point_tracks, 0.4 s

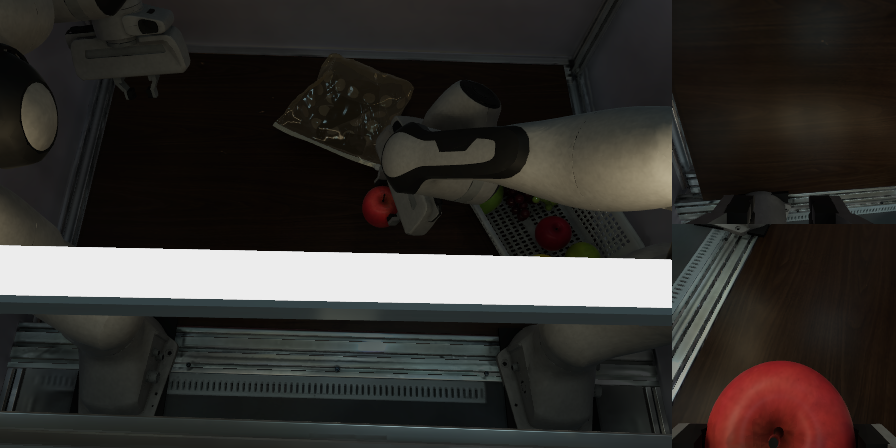R 93 -43 1085, -42 53 74, -24 -85 47, 66. L -357 -241 1095, 9 81 58, 100 -5 -8, 27. Camera 1150, 2 -45 -89
0: (422.1, 160.2, 0.997)
1: (394.0, 220.4, 1.065)
2: (380.6, 181.1, 1.105)
10: (121.3, 26.7, 1.026)
11: (153.5, 91.3, 1.093)
12: (128.6, 93.2, 1.097)

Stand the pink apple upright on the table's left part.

0: (339.1, 177.7, 0.976)
1: (305.4, 228.2, 1.052)
2: (312.3, 190.0, 1.093)
10: (121.4, 26.7, 1.026)
11: (153.7, 91.3, 1.094)
12: (128.6, 93.2, 1.098)
